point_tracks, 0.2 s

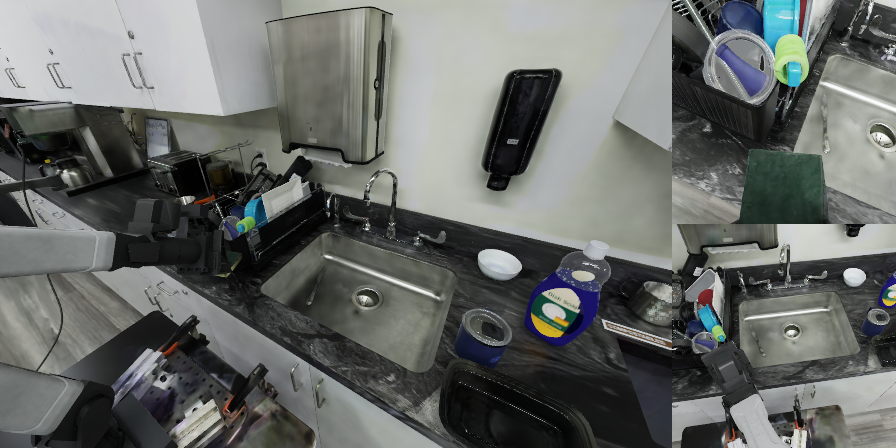R -299 116 635, 22 13 97, 98 -3 -22, 61. Camera 721, -3 -85 -52
0: (177.3, 273.0, 0.519)
1: (203.1, 270.0, 0.644)
2: (231.1, 270.3, 0.626)

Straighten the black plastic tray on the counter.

0: (181.5, 272.6, 0.499)
1: (215.3, 267.0, 0.624)
2: (239.5, 271.4, 0.597)
